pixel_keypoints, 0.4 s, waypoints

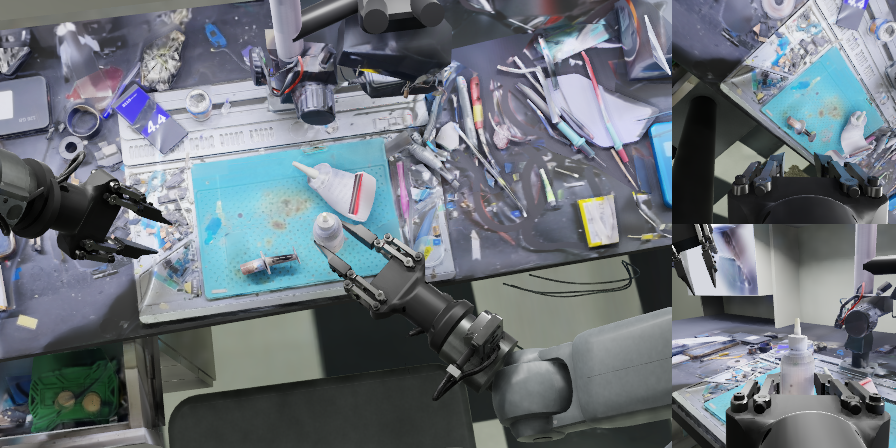R -6 14 1151, -76 -57 32, 65 -73 23, 37. L -196 13 1044, 52 22 83, 47 -88 -6, 35. Camera 1209, 0 -25 -97

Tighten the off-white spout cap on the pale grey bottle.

R565644529496541526509528519 L242480500335481500310553500
